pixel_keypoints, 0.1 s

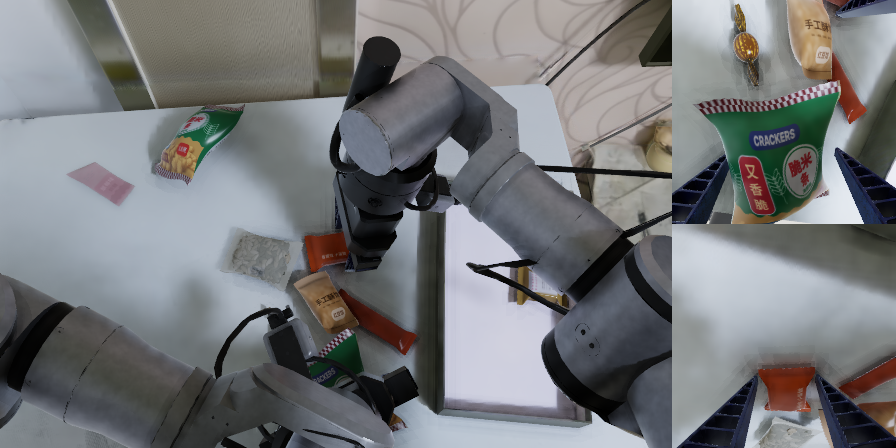R 13 28 817, -14 44 89, 20 89 -41, 60. L 8 200 712, 5 2 100, 89 -46 -4, 103. Camera 768, 0 -42 -91

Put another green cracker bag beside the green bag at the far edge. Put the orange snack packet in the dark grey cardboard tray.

R525467501503498498514568504 L503809507551729507463796505
